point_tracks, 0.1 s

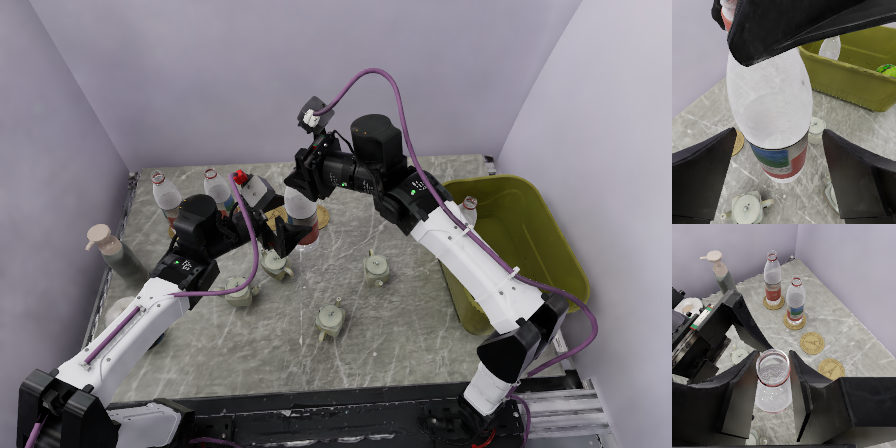R -76 -91 721, -86 -24 45, 47 -73 50, 29. L -83 -20 786, 81 -44 40, 59 67 -46, 84. Camera 955, 0 -57 -82
0: (352.1, 187.0, 0.667)
1: (286.7, 182.8, 0.709)
2: (300.6, 165.0, 0.733)
10: (239.1, 241.7, 0.738)
11: (308.8, 231.8, 0.762)
12: (280.2, 197.1, 0.810)

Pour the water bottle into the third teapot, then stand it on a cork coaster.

0: (352.0, 187.1, 0.667)
1: (287.4, 182.1, 0.710)
2: (300.0, 166.0, 0.732)
10: (244.6, 237.2, 0.741)
11: (313.7, 225.5, 0.765)
12: (283.5, 191.4, 0.811)
